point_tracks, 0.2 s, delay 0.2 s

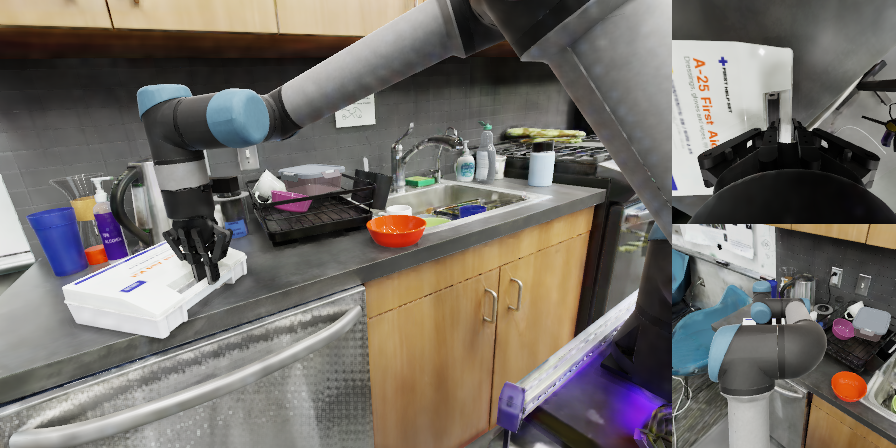R -229 85 568, 9 95 30, 94 1 -33, 18. Camera 287, -9 -95 -30
0: (190.6, 206.8, 0.532)
1: (197.6, 271.8, 0.574)
2: (215.0, 273.1, 0.562)

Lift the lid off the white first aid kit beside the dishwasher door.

0: (188.6, 196.5, 0.526)
1: (199.9, 263.2, 0.565)
2: (209.1, 263.8, 0.558)
